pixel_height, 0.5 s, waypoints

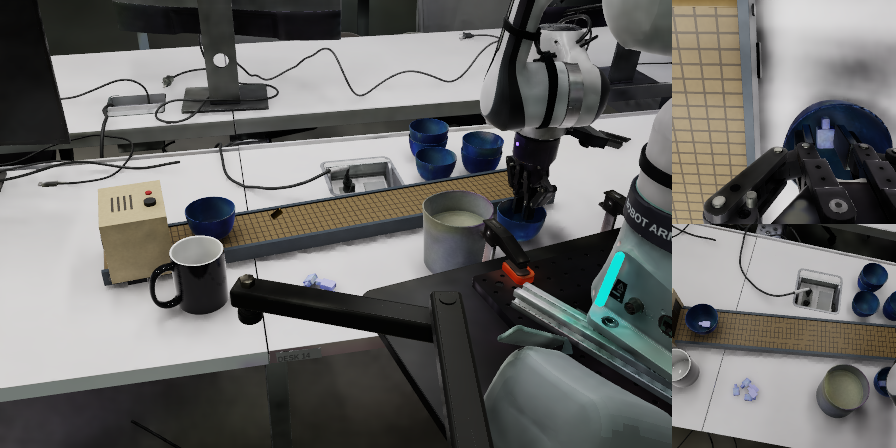R 343 623 1014, 0 100 3, 30 3 -95, 25. Camera 667, 0 54 84, 100 0 0

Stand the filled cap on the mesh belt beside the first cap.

R538197099508500504501
